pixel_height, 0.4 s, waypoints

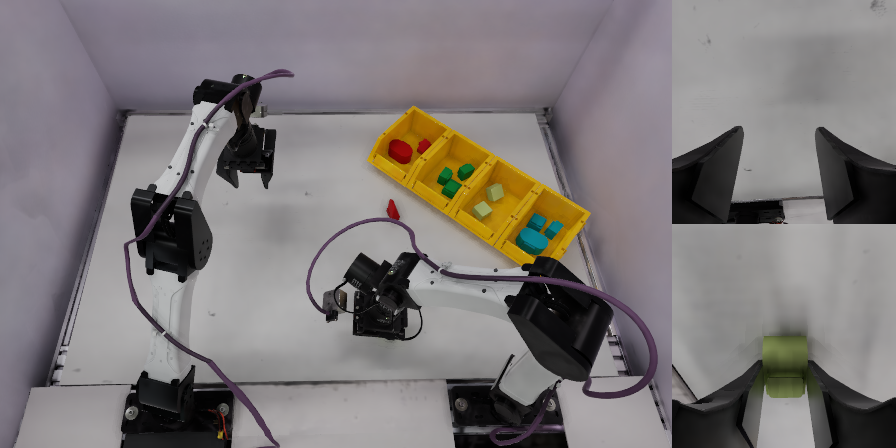R 115 933 304, -15 99 0, 6 1 100, 31. L -173 818 586, 4 98 19, 100 -4 -4, 60. Camera 952, 1 86 51, 100 -1 0

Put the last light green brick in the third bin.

R392324037500500500469 L251181134500500500501
